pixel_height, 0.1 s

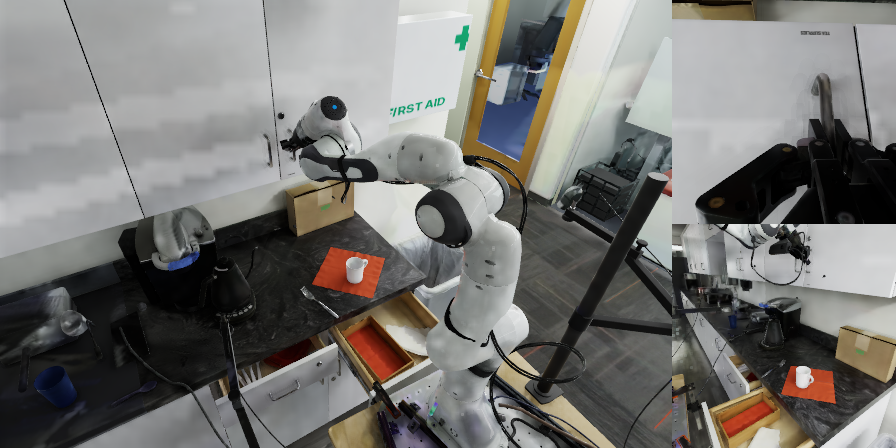R -142 581 1176, -40 64 65, -86 -1 -52, 11. Camera 1360, 0 61 80, 100 0 0

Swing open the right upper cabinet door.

R299151778501497499489
